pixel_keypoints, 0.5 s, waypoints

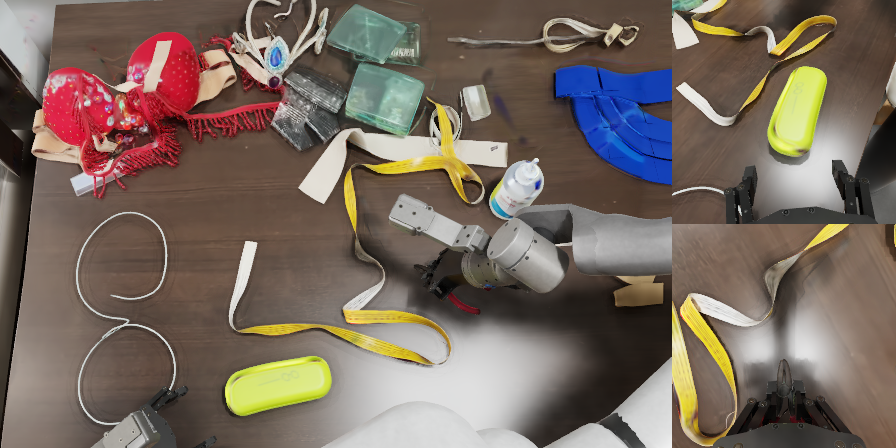R 143 72 1094, -32 14 94, 48 -83 28, 15. L -195 267 1012, 71 -28 65, 55 79 -26, 72. Camera 1125, 0 -32 -95

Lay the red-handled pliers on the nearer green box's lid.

R635557485591578488598556485 L278851495374837494340747496
